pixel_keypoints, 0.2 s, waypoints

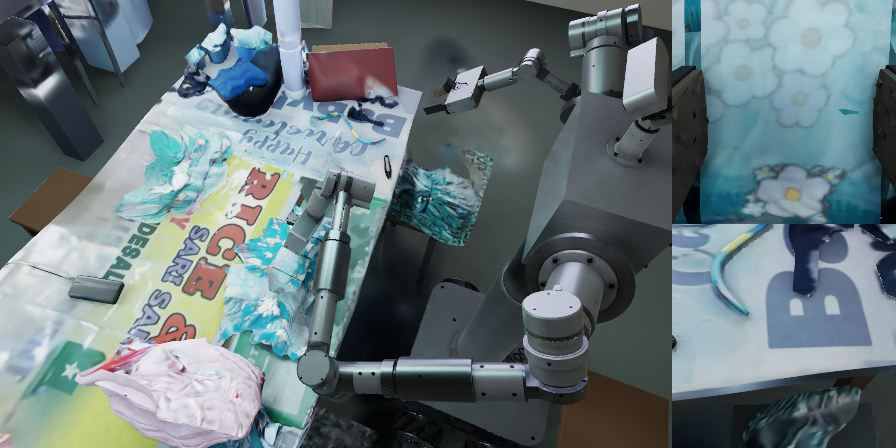R 303 -384 1460, -72 9 69, 40 -76 51, 78. L -89 43 1178, -26 43 87, 46 -73 50, 48. Camera 1176, 0 -56 -83

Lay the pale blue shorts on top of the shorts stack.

R631301500 L475488489471507488458534491
